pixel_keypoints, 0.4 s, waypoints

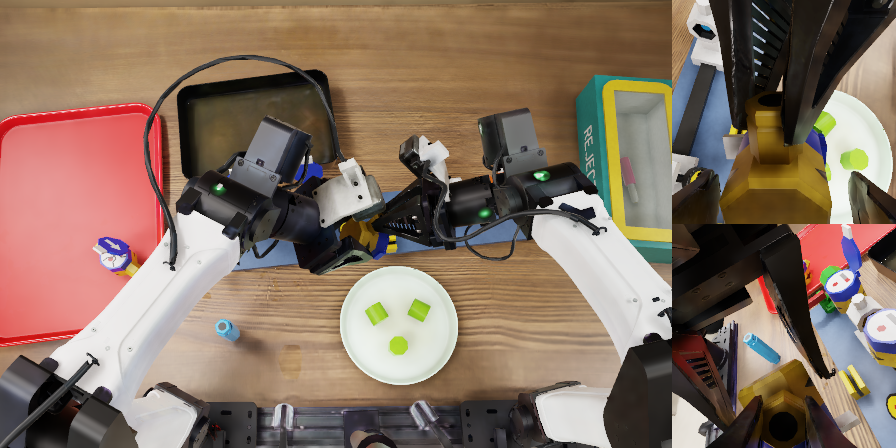R 60 -5 737, -93 19 32, 15 -61 78, 20. L 28 16 747, 70 20 68, 27 81 -52, 62. Camera 906, 0 -31 -95

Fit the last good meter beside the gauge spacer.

R638466497544503498546484485 L436486479518557480499476484
